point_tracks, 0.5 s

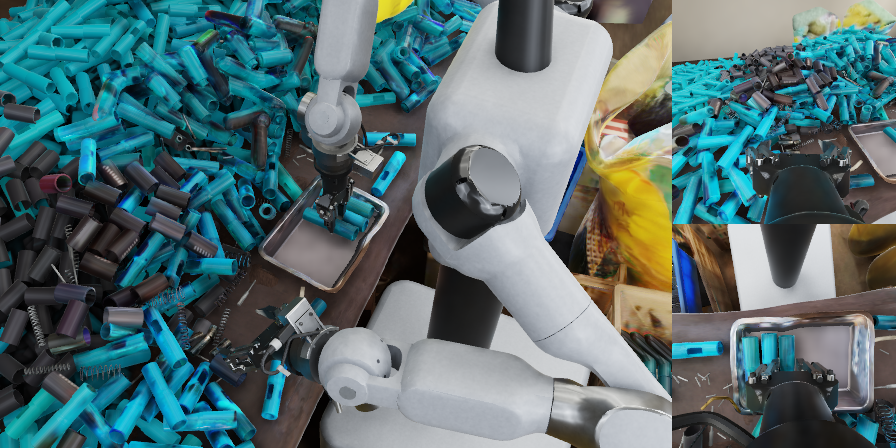R -2 3 1530, 0 62 78, -50 68 -54, 29. L -157 171 1223, -62 -6 78, 65 -60 47, 88. Camera 1217, 0 -63 -78
0: (334.9, 185.8, 1.436)
1: (341.3, 217.1, 1.543)
2: (329.0, 233.6, 1.517)
10: (280.5, 343.5, 1.129)
11: (262.0, 308.3, 1.248)
12: (214.6, 353.0, 1.198)

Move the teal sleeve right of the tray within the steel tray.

0: (336.5, 185.6, 1.436)
1: (344.2, 214.5, 1.547)
2: (328.1, 236.0, 1.512)
